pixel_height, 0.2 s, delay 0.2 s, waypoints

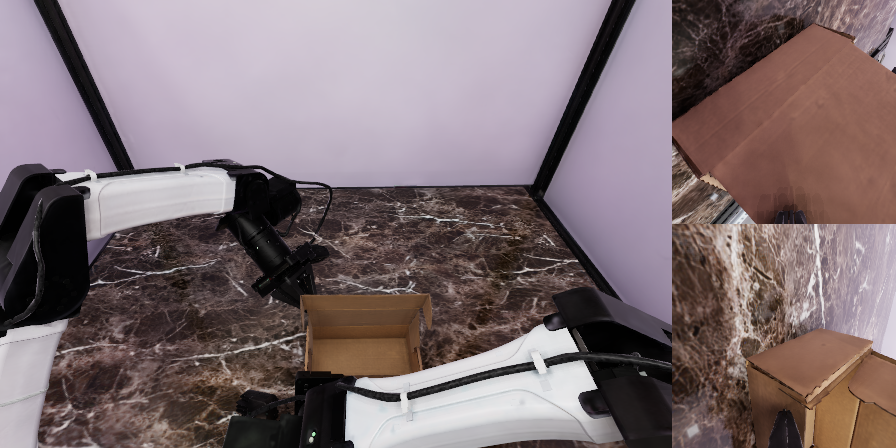R -32 534 243, -7 65 76, 3 -76 65, 0. L -43 463 336, 61 62 -50, 67 -73 -8, 0. Camera 580, -1 65 76, 100 1 0

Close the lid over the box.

R320385047501499499501 L314309125504487499500
